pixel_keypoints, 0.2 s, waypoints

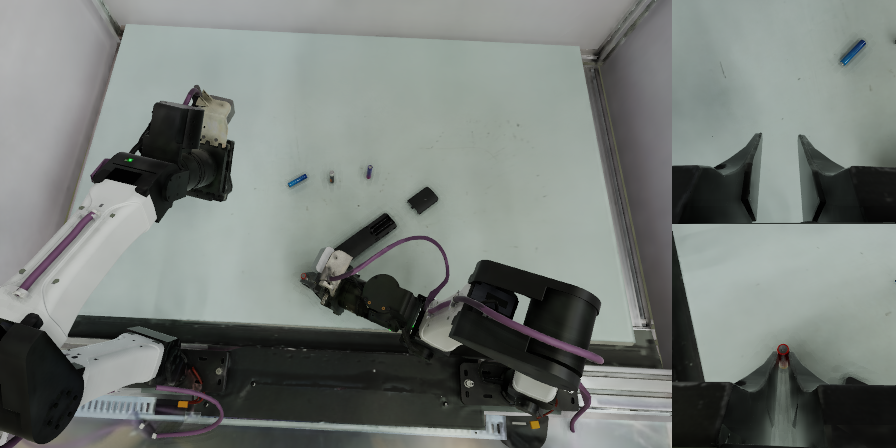R -53 101 803, -87 -32 38, 45 -84 31, 9. L -209 -75 772, 13 -23 96, 97 24 -8, 33. Camera 821, 1 -36 -93

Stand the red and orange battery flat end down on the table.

R527624510467593504472578501 L352454500398443500367432500
